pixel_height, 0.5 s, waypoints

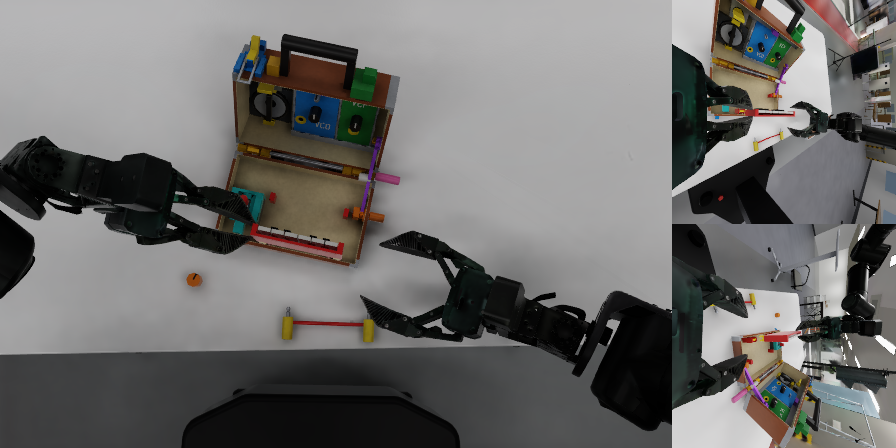R 59 777 74, -88 34 34, 36 0 93, 72. L -102 719 119, 72 69 -12, -18 2 -98, 15. Camera 843, 2 98 17, 100 -2 0

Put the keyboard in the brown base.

R369270066500500500499 L245230104500502501485
